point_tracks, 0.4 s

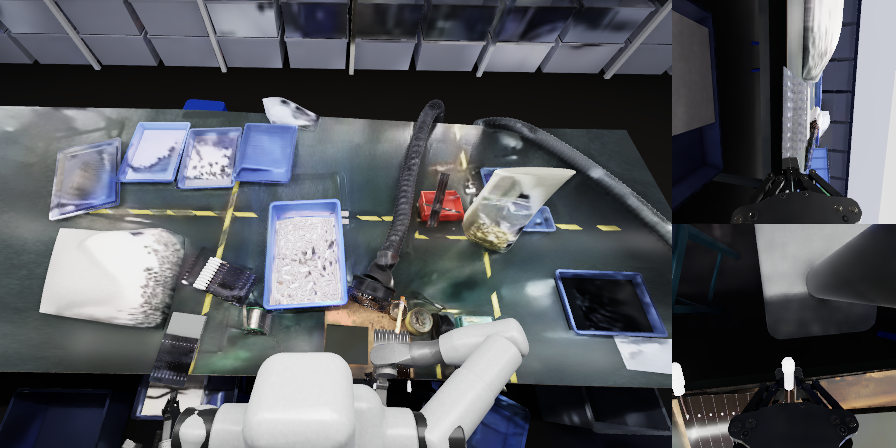R 138 556 1088, -3 63 77, -100 -7 2, 10. L -557 585 1064, -23 -70 67, -6 -68 -73, 0. Camera 1234, 0 -47 -88
0: (380.1, 373.5, 0.995)
1: (379.5, 382.7, 1.087)
2: (370.8, 381.9, 1.088)
10: (169.5, 434.7, 0.983)
11: (172.6, 393.4, 1.056)
12: (175.2, 395.0, 1.071)

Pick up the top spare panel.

0: (380.1, 373.2, 0.995)
1: (381.8, 382.5, 1.088)
2: (368.7, 381.4, 1.088)
10: (170.6, 434.6, 0.989)
11: (170.5, 392.6, 1.051)
12: (177.0, 396.6, 1.088)
